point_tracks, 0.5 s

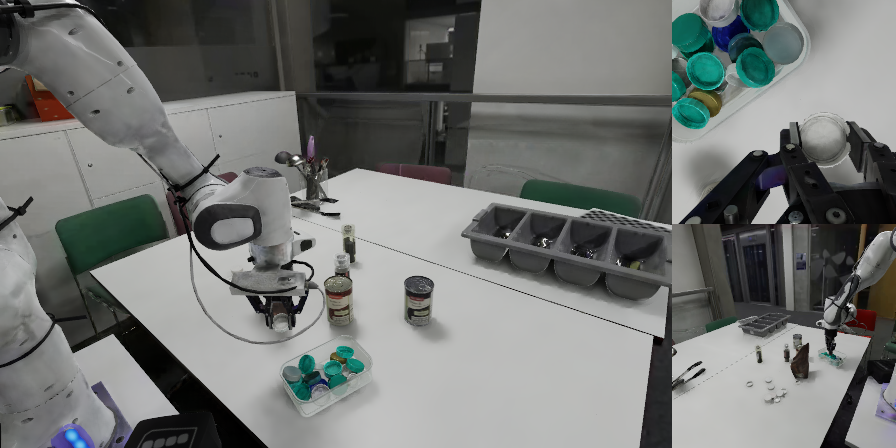R -119 215 784, 3 90 43, -100 0 6, 39. Camera 636, -6 -91 -42
0: (275.8, 276.2, 0.733)
1: (294.7, 322.6, 0.782)
2: (268.2, 322.2, 0.786)

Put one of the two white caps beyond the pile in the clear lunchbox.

0: (314.7, 291.7, 0.713)
1: (323.9, 338.1, 0.764)
2: (314.5, 338.6, 0.764)
